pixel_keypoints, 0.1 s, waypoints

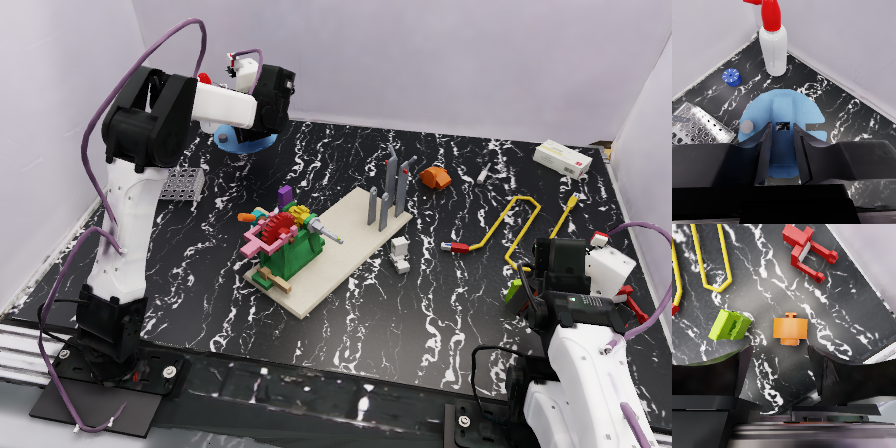R 348 160 791, 52 11 85, 69 54 -49, 88. L -200 -213 1116, -49 -26 83, 85 -36 39, 32. Camera 716, 0 -72 -69

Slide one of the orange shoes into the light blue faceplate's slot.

R707668502689635504754703493 L430366500414355495406359506
